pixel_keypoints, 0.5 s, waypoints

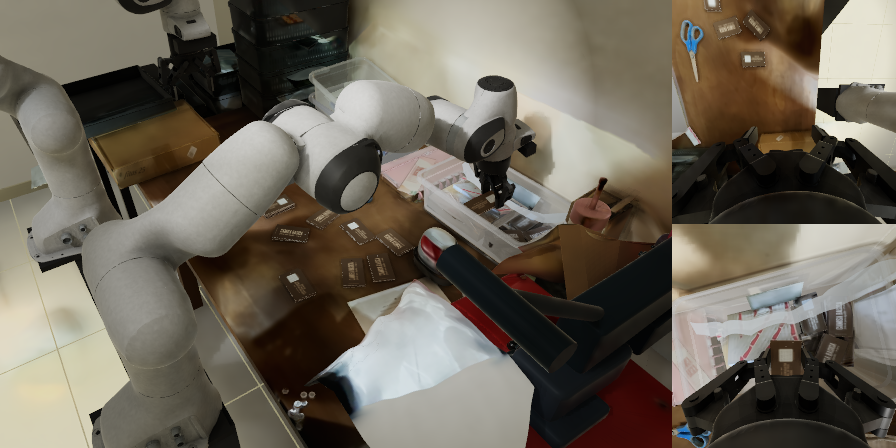R 381 -69 1267, 20 64 74, 40 64 -66, 46. L -350 -324 1277, -2 77 64, -82 35 -45, 85. Camera 886, 0 -76 -65

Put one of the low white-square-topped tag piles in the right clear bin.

R657413516653460506660469526
